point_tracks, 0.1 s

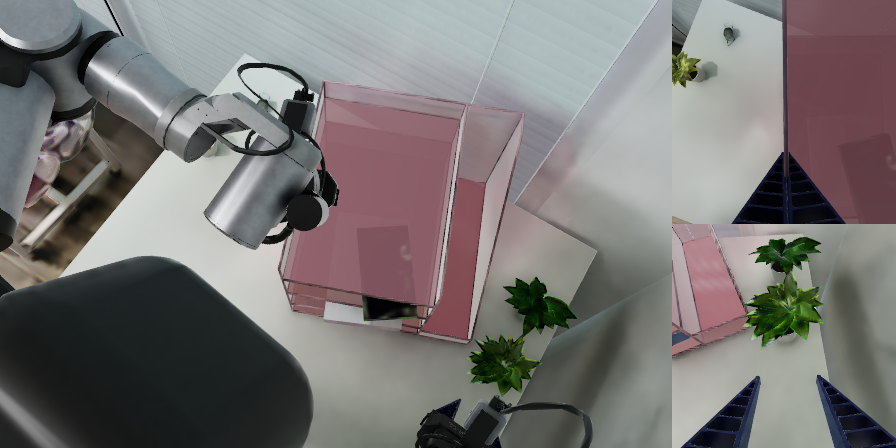R 210 288 948, 42 -34 84, 82 53 -20, 57. L -52 -49 908, 8 -7 99, 98 18 -7, 3. Camera 1068, 0 -35 -94
0: (454.1, 467.9, 0.847)
1: (453.1, 400.1, 0.955)
2: (497.3, 430.4, 0.940)
10: (287.2, 191.5, 0.788)
11: (308.0, 191.2, 0.907)
12: (292.4, 188.5, 0.908)

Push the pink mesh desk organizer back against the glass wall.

0: (454.1, 467.8, 0.847)
1: (453.0, 399.8, 0.955)
2: (497.5, 430.4, 0.940)
10: (281.7, 176.5, 0.787)
11: (304.3, 178.9, 0.905)
12: (291.0, 175.8, 0.907)
